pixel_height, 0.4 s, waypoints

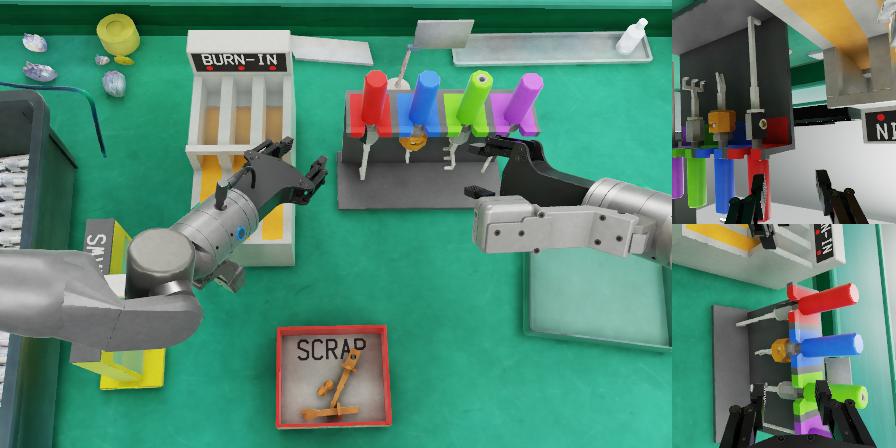R 168 556 290, -55 60 58, -1 -70 72, 41. L -27 619 341, 46 48 75, -85 1 52, 42. Camera 838, 2 93 38, 100 -2 0

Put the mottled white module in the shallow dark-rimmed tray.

R479171282500500500501 L215235161471467515499
